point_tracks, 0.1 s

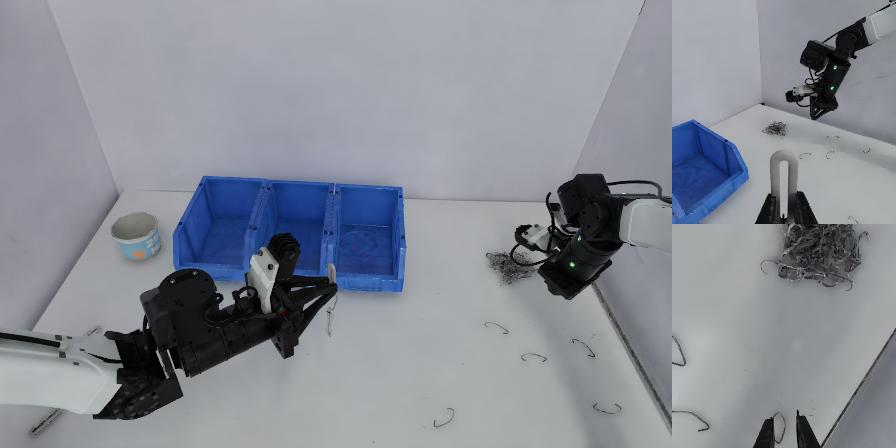R 397 112 807, 9 51 85, 82 -53 23, 15. L -15 84 592, 83 -33 44, 55 55 -63, 12. Camera 706, 2 -76 -65
0: (583.6, 256.4, 0.704)
1: (551.2, 292.1, 0.803)
2: (564.9, 281.3, 0.811)
10: (239.7, 327.1, 0.539)
11: (331.2, 295.8, 0.582)
12: (318.0, 280.1, 0.603)

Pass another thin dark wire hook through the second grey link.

0: (617.4, 280.3, 0.715)
1: (583.9, 330.6, 0.787)
2: (596.1, 321.4, 0.802)
10: (239.6, 327.1, 0.539)
11: (330.5, 294.9, 0.583)
12: (318.7, 280.9, 0.602)
